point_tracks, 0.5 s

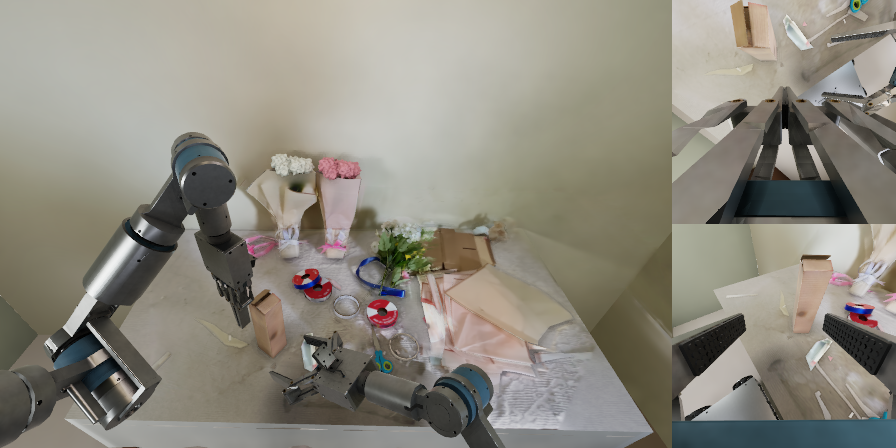R -100 281 680, -69 9 72, 60 -48 64, 93. L -186 191 641, 0 79 61, 80 37 -48, 0. Base. Camera 806, 0 -80 -61
0: (326.3, 369.3, 0.594)
1: (269.2, 377.1, 0.644)
2: (306.4, 337.1, 0.716)
10: (231.1, 277.7, 0.568)
11: (246.4, 321.7, 0.636)
12: (239.8, 316.6, 0.646)
base: (0.000, 0.000, 0.000)

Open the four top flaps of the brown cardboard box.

10: (231.1, 277.8, 0.568)
11: (246.4, 321.8, 0.636)
12: (239.8, 316.7, 0.646)
base: (0.025, -0.003, 0.000)
